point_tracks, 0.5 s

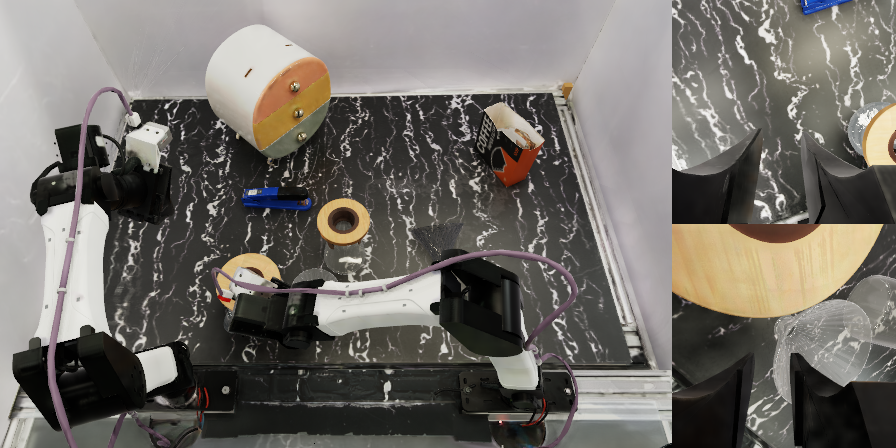R -66 161 932, -19 -7 98, 45 -89 3, 29. L -311 -36 890, 27 -14 95, 93 30 -22, 29. Camera 952, -4 -52 -85
0: (309.6, 327.3, 0.814)
1: (294.9, 321.6, 0.931)
2: (306.7, 298.3, 0.932)
10: (115.7, 212.1, 0.775)
11: (173.9, 207.9, 0.884)
12: (150.4, 200.0, 0.895)

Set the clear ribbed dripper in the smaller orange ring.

0: (308.7, 324.9, 0.817)
1: (294.2, 318.6, 0.934)
2: (305.1, 297.8, 0.935)
10: (115.7, 212.1, 0.775)
11: (173.8, 207.8, 0.884)
12: (150.8, 200.0, 0.895)
